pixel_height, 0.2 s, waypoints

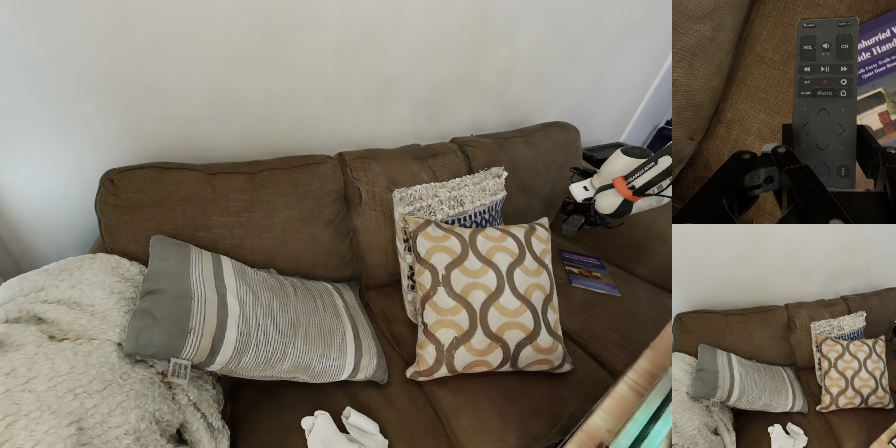R 898 585 917, 17 93 34, 72 12 -68, 47. Camera 947, 3 57 82, 100 -5 0

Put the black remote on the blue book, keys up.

R575232331501496501460
